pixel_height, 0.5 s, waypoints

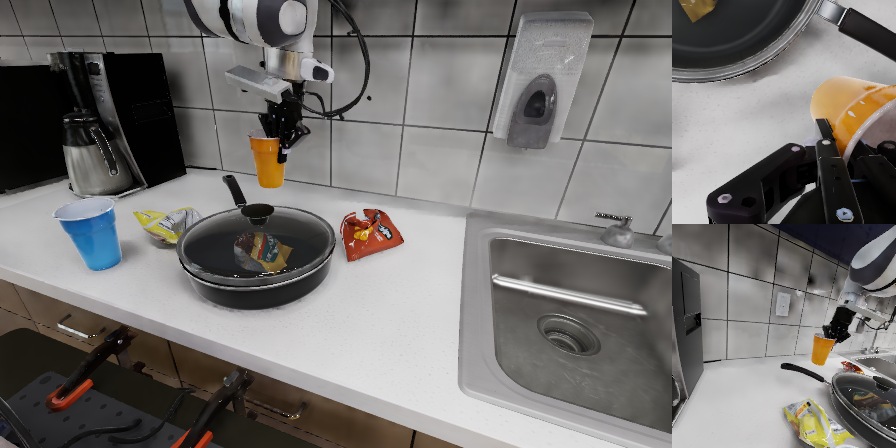R -118 207 708, -15 98 10, -80 -18 57, 3. Camera 370, 1 46 89, 100 -1 0

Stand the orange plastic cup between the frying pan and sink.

R345163185500489499497
